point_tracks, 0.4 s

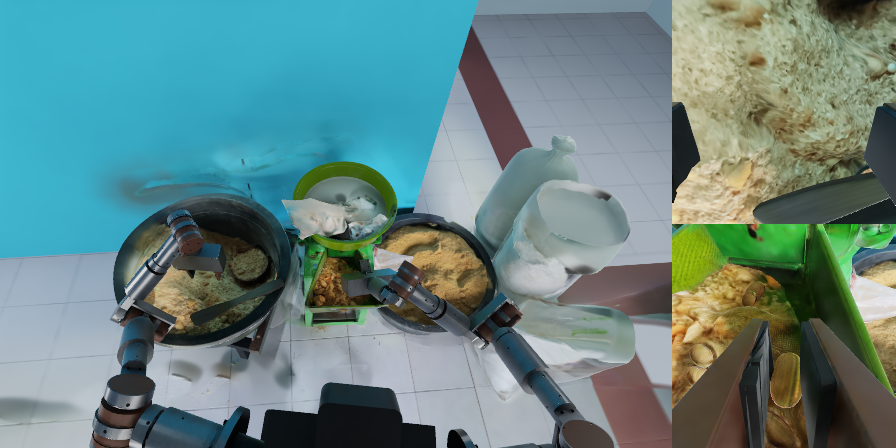R 71 150 1213, -21 -7 97, 97 -10 20, 12. L -396 152 1243, -4 57 82, 100 8 -1, 72. Camera 1741, 3 -57 -82
0: (371.9, 283.2, 1.096)
1: (354.7, 275.2, 1.210)
2: (365.1, 273.8, 1.217)
10: (195.9, 253.7, 1.144)
11: (220.7, 275.2, 1.242)
12: (190.5, 272.8, 1.243)

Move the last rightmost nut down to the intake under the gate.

0: (370.4, 281.8, 1.091)
1: (354.7, 273.1, 1.206)
2: (363.6, 272.2, 1.211)
